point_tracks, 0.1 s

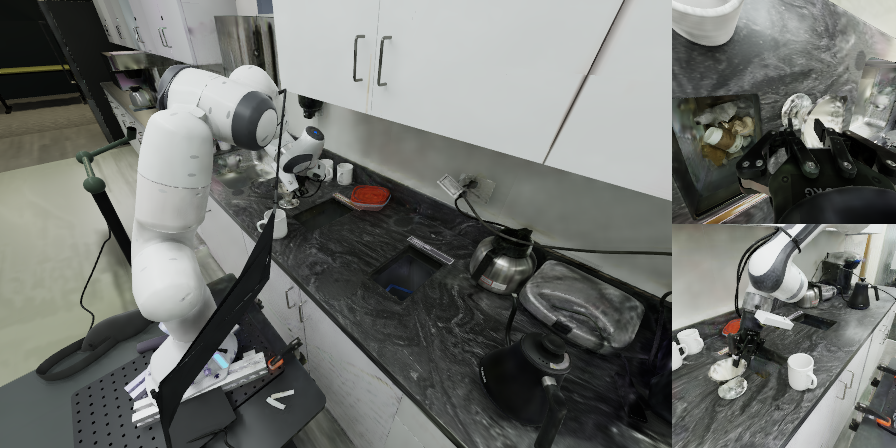R -189 -133 1154, -36 48 80, -57 -79 21, 40. Camera 661, 1 -80 -60
0: (299.1, 175.5, 1.058)
1: (295.8, 198.3, 1.148)
2: (288.3, 187.5, 1.161)

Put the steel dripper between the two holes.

0: (299.2, 175.4, 1.064)
1: (294.2, 194.7, 1.158)
2: (291.7, 191.2, 1.163)
